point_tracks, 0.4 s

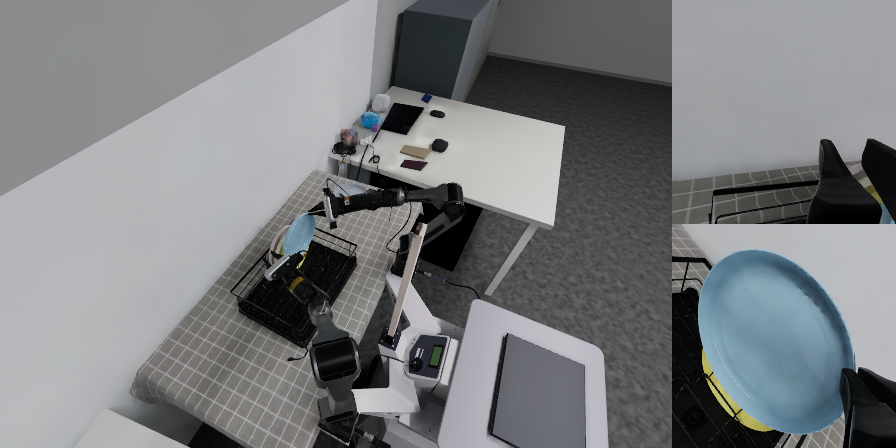R -87 -39 1135, -92 20 34, -18 -98 9, 2. L -207 106 1009, -70 -50 51, 70 -63 34, 26. Camera 1101, 1 -68 -73
0: (343.0, 205.4, 1.094)
1: (311.9, 216.0, 1.134)
2: (310.8, 209.8, 1.136)
10: (293.9, 280.7, 0.948)
11: (275.1, 253.3, 1.017)
12: (263.8, 263.1, 1.001)

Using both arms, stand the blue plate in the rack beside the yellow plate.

0: (342.2, 207.2, 1.100)
1: (311.2, 217.0, 1.141)
2: (310.2, 211.5, 1.142)
10: (293.9, 280.7, 0.947)
11: (275.2, 253.3, 1.017)
12: (263.8, 263.1, 1.001)
